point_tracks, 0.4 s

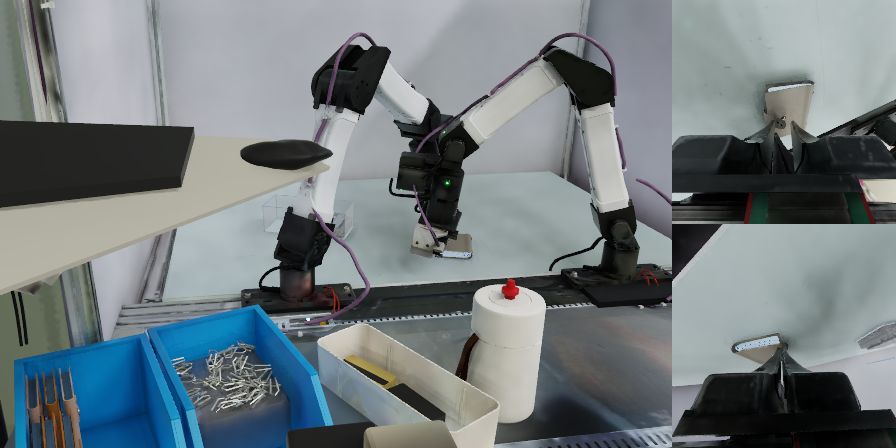R 211 40 1349, -7 82 57, -94 -25 24, 0. L 233 8 1393, 31 83 46, 94 -21 -25, 23. Camera 534, 0 -94 -35
0: (446.7, 194.6, 1.280)
1: (441.9, 244.3, 1.347)
2: (432.6, 241.9, 1.352)
10: (430.5, 179.4, 1.339)
11: (453.7, 225.6, 1.388)
12: (434.3, 229.7, 1.399)

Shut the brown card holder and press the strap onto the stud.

0: (449.5, 206.8, 1.289)
1: (448.6, 257.7, 1.349)
2: (439.1, 255.8, 1.354)
10: (432.6, 182.1, 1.341)
11: (456.7, 227.6, 1.390)
12: (437.6, 232.1, 1.400)
